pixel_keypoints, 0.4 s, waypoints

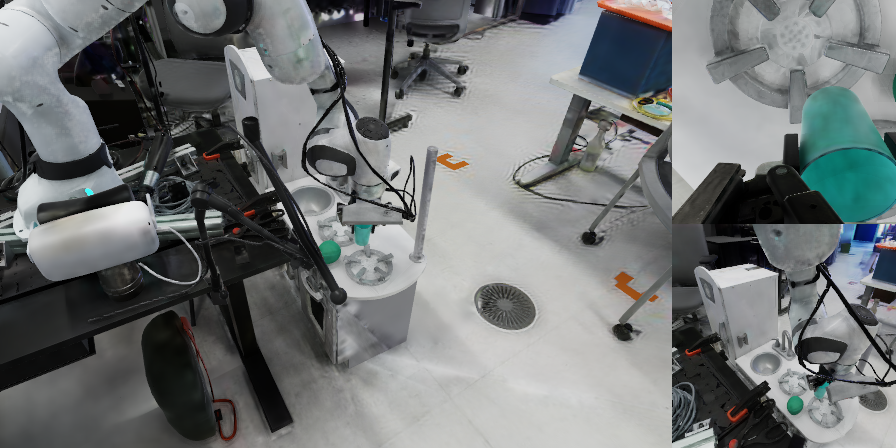R 71 13 1151, -1 60 80, -100 1 -2, 48. Camera 886, 0 -76 -66

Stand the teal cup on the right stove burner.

R538481497540524497529524498
